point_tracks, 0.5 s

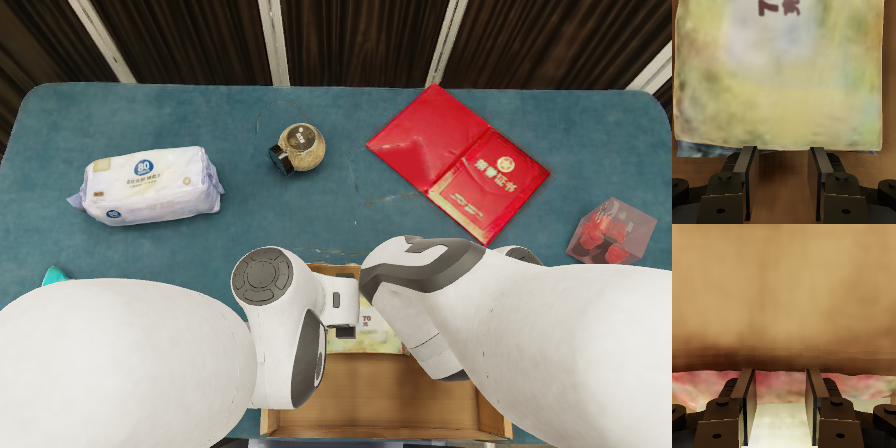R 125 168 814, -28 34 90, 0 94 -35, 25. L -27 170 805, 16 35 92, -1 94 -35, 26. Camera 849, 0 -35 -94
0: (440.0, 307.6, 0.706)
1: (406.7, 306.8, 0.822)
2: (408.0, 332.8, 0.806)
10: (305.1, 309.7, 0.694)
11: (320.3, 335.6, 0.797)
12: (320.8, 309.0, 0.813)

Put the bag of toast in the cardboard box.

0: (454.7, 310.3, 0.687)
1: (417.9, 309.1, 0.803)
2: (419.5, 335.7, 0.787)
10: (295.5, 311.6, 0.677)
11: (312.4, 337.7, 0.779)
12: (313.2, 310.7, 0.795)
